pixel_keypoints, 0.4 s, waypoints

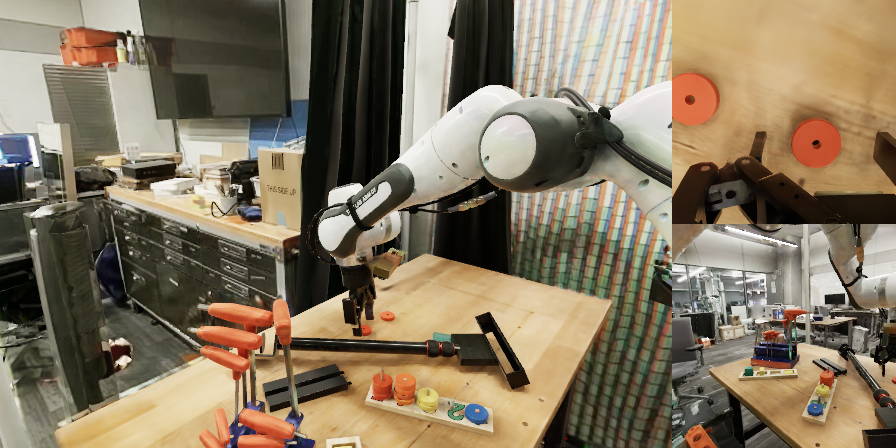R 69 248 913, 16 97 19, -41 24 -88, 74. Camera 497, -1 -96 -26

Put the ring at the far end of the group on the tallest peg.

R521585503535639508520670501
